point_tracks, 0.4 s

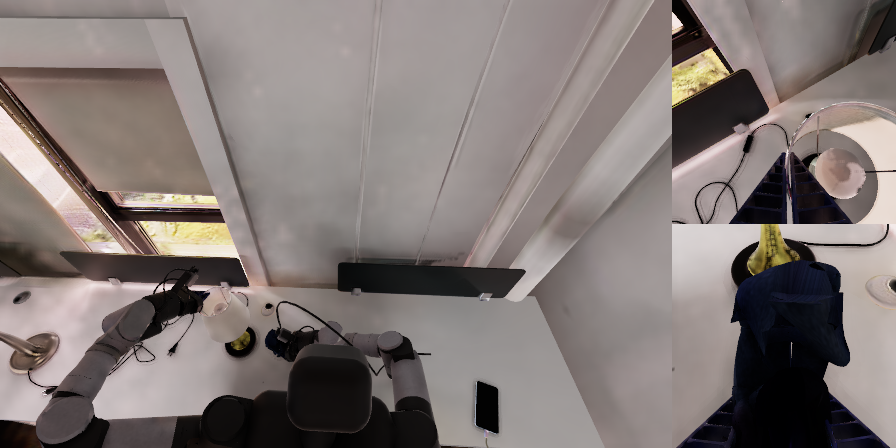R -227 516 1224, -75 31 58, 26 -68 69, 54. L -457 245 1035, 33 -5 94, 84 46 -27, 6. Camera 1293, 0 -68 -73
0: (301.5, 345.2, 1.154)
1: (278.5, 355.8, 1.199)
2: (285.3, 338.7, 1.249)
10: (178.6, 303.4, 0.922)
11: (209.7, 295.1, 1.032)
12: (204.4, 291.3, 1.039)

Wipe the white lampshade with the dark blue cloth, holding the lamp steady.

0: (302.0, 346.3, 1.165)
1: (277.4, 361.8, 1.196)
2: (287.5, 335.9, 1.274)
10: (179.1, 304.0, 0.922)
11: (214.2, 299.0, 1.026)
12: (201.1, 289.3, 1.044)
